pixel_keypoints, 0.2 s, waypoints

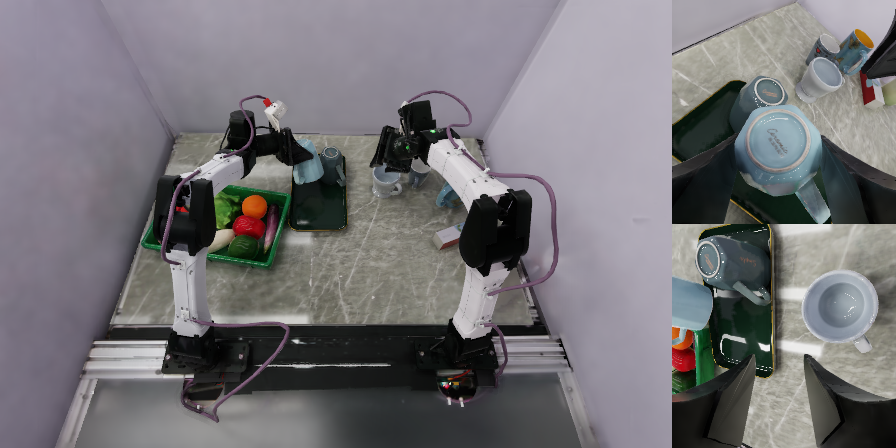R 128 -171 906, -36 -11 93, 91 19 38, 49. L -95 -218 937, 87 -27 42, 50 44 -75, 76. Camera 863, 2 -51 -86

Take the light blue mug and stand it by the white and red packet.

R576410470534398449554415471 L431400452474379459466376432
